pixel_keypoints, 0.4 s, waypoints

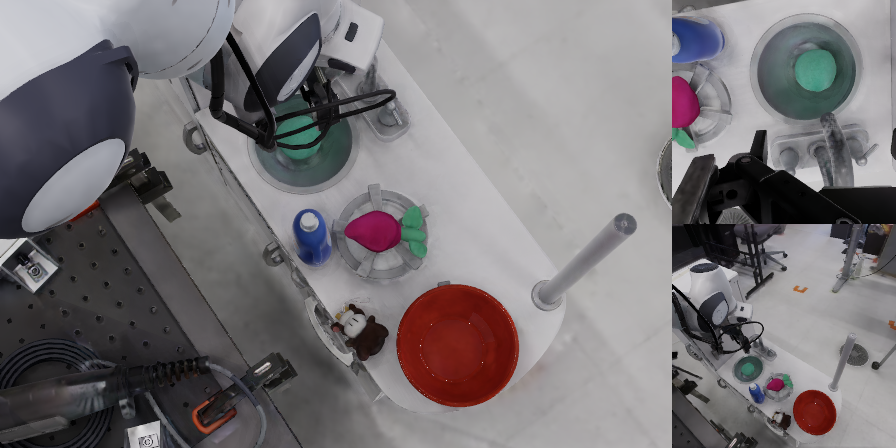R -39 -171 1118, 0 23 97, -43 -88 21, 87. Camera 1232, 0 -25 -97

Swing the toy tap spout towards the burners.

R489242547506355541474250542
